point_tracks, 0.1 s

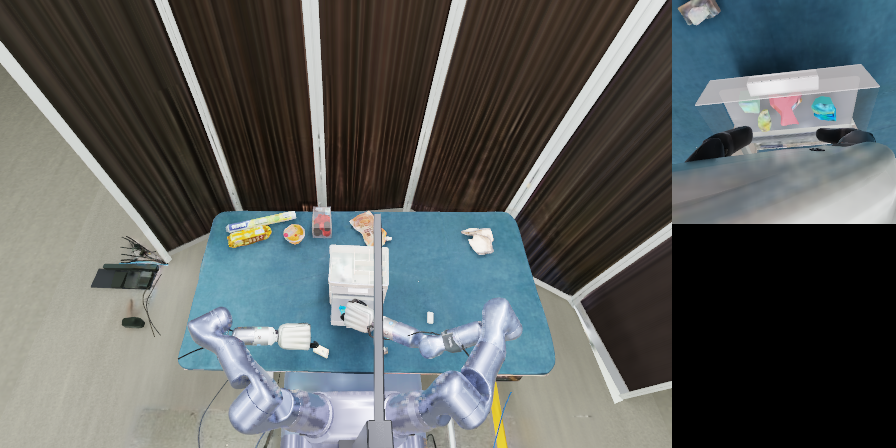R 76 313 1287, 6 20 98, -98 -16 9, 57, tips -4 87 124, -14 134 140, -22 85 85, -38 77 76, -54 79 68. L -102 408 1291, 28 43 85, 95 -4 -30, 47, tips -5 88 120, 8 127 142, 19 82 84, 31 76 70, 49 80 63. Camera 1411, -1 -54 -84
0: (357.9, 316.2, 1.169)
1: (369.0, 316.6, 1.283)
2: (347.0, 312.7, 1.290)
3: (-0.004, 0.087, 0.124)
4: (-0.014, 0.134, 0.140)
5: (-0.022, 0.085, 0.085)
6: (-0.038, 0.077, 0.076)
7: (-0.054, 0.079, 0.068)
10: (293.3, 335.7, 1.188)
11: (315.6, 342.4, 1.281)
12: (297.7, 341.3, 1.301)
13: (-0.005, 0.088, 0.120)
14: (0.008, 0.127, 0.142)
15: (0.019, 0.082, 0.084)
16: (0.031, 0.076, 0.070)
17: (0.049, 0.080, 0.063)

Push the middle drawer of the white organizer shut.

0: (358.8, 322.2, 1.164)
1: (372.4, 321.4, 1.279)
2: (344.4, 317.2, 1.286)
3: (-0.005, 0.085, 0.126)
4: (-0.014, 0.137, 0.140)
10: (293.3, 335.6, 1.188)
11: (316.1, 342.4, 1.280)
12: (297.1, 341.2, 1.301)
13: (-0.005, 0.089, 0.120)
14: (0.008, 0.126, 0.142)
